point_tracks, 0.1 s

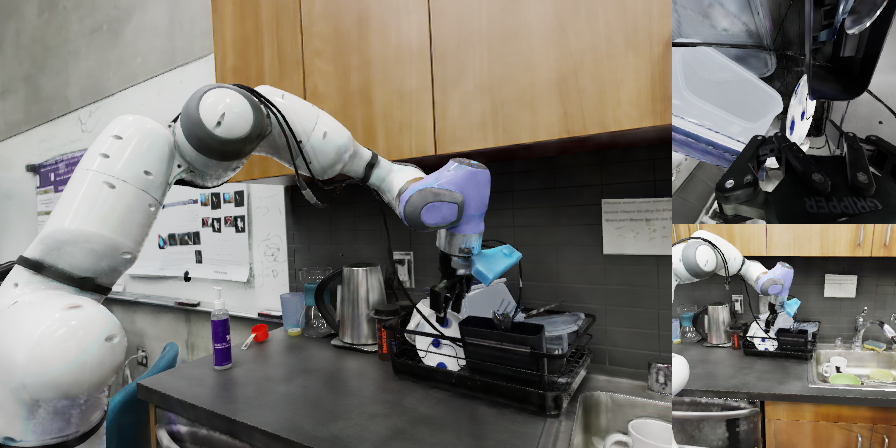R 247 199 884, -1 92 40, -72 27 -64, 59. Camera 387, -5 -100 -2
0: (455.5, 267.0, 0.836)
1: (457.9, 307.5, 0.909)
2: (438.6, 322.4, 0.859)

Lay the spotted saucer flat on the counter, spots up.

0: (455.9, 269.2, 0.842)
1: (454.4, 312.6, 0.903)
2: (445.2, 320.2, 0.878)
